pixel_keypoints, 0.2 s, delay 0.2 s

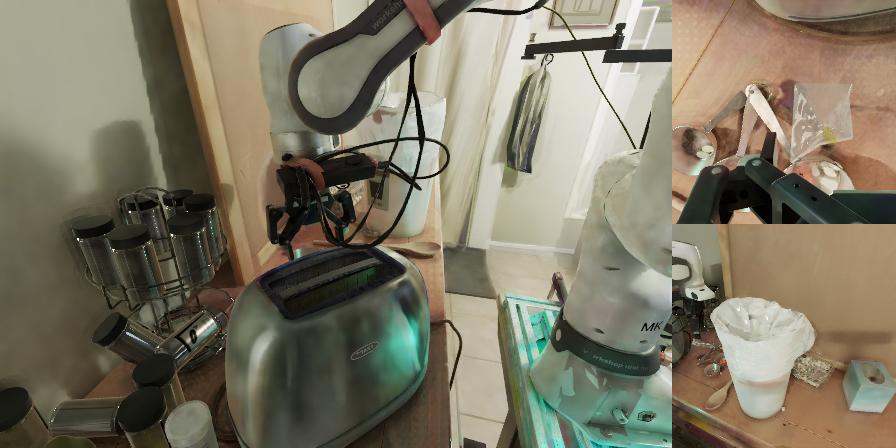R -33 54 588, 12 91 39, -92 25 -31, 88. Camera 407, -2 -90 -43

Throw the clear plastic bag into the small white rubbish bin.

R466457511504543500446564515
